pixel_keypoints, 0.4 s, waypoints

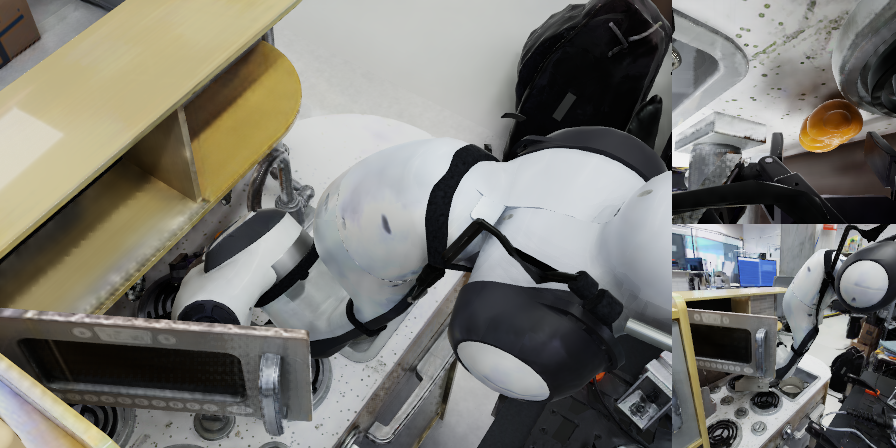R -156 42 1192, -7 -20 98, -100 8 -5, 60. Camera 997, 0 -61 -79

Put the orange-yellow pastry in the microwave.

R384574517414539516363545515
